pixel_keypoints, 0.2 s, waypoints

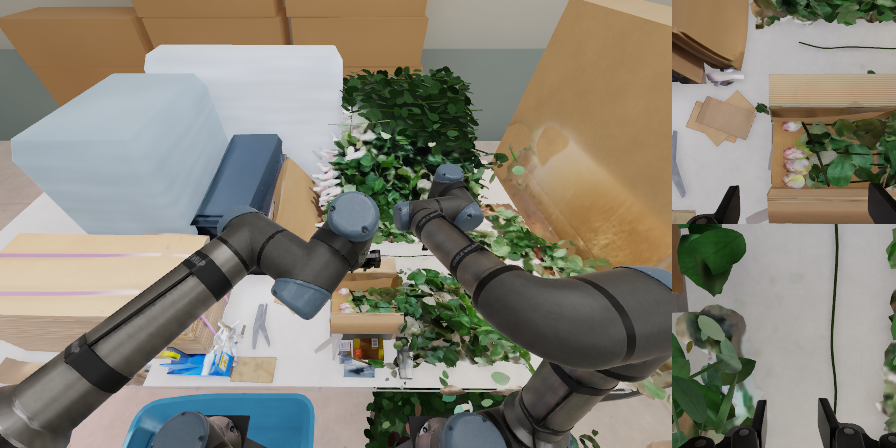R 318 72 995, 1 68 73, 2 -73 68, 37. L 25 108 683, 0 40 92, 100 -1 1, 87. Camera 947, 0 -68 -73

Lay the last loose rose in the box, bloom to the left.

R592500603586538601584525590 L512544501531565500489565500
